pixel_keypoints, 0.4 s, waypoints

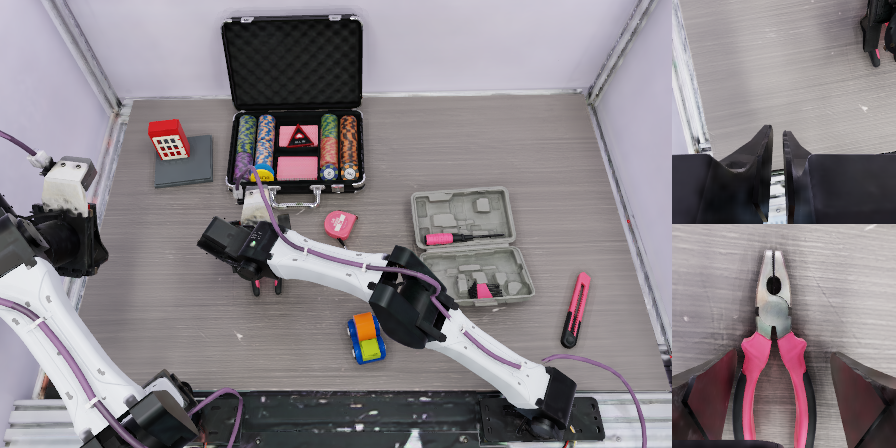R -137 57 1066, -2 -23 97, 99 -13 -1, 69. L -354 39 790, 12 -20 97, 99 12 -10, 10. Camera 971, -2 -49 -87

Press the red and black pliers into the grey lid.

R424571504407545502453537505 L212574500273541501257537500
